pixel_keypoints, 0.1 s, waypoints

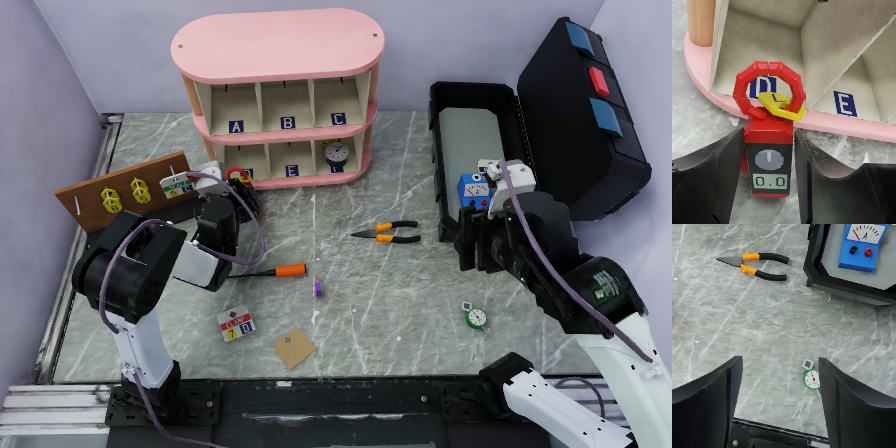R 224 21 786, -19 -37 91, 98 -18 13, 54. L -209 -75 1062, -3 -75 66, 95 -23 -22, 34. Camera 961, 2 -52 -85

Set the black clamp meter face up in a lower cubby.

R676572500615527500661514500 L379533423404482452396482444
